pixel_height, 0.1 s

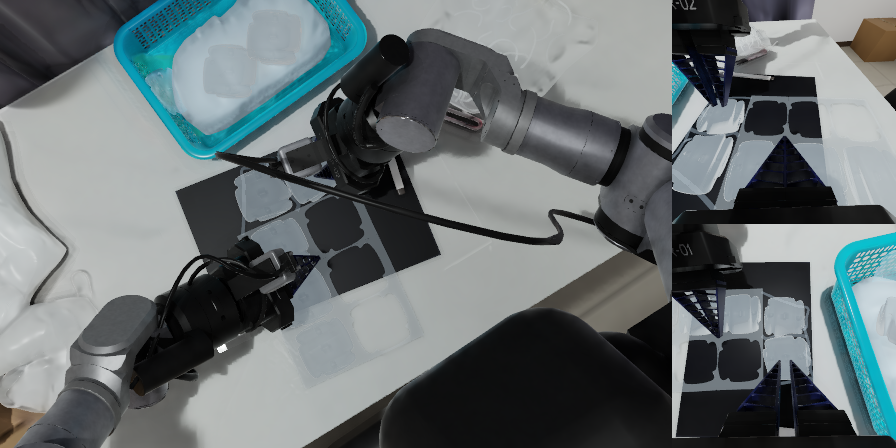R -27 1212 186, -46 86 -20, -40 0 91, 15. L -29 1231 67, 75 52 41, 48 0 -88, 0. Camera 1243, 0 100 9, 100 0 0

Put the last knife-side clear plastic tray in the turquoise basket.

R316169025500500500501 L314260013500500500500
